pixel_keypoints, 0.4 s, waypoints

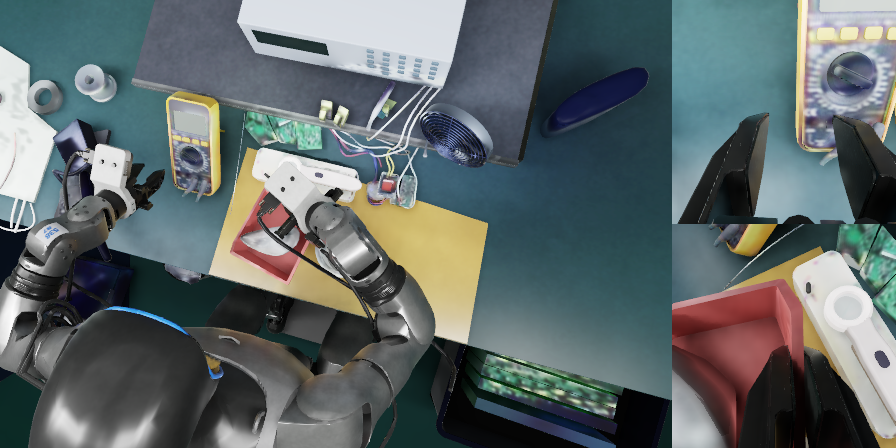R -77 -36 764, -52 -26 82, 64 -75 17, 5. L -320 -92 806, 26 -57 78, 96 27 -12, 36. Camera 876, -9 -9 -99

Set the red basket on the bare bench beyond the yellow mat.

R573571470536510476547503473 L311474495375438493349414493
